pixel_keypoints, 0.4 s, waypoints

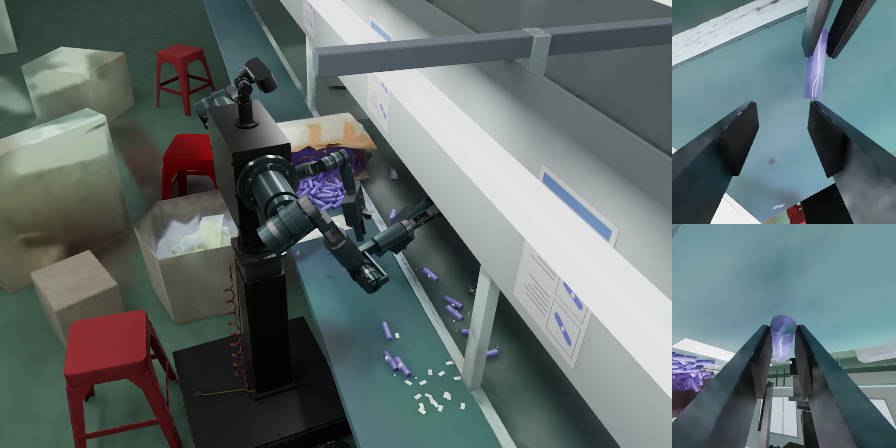R 148 89 1977, -57 62 54, -17 56 -81, 18. L 84 35 2005, 22 88 42, -17 45 -87, 40. Camera 1269, 0 -83 -56

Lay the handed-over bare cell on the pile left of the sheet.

R564505504543533502542538510 L519470494523526491528511496
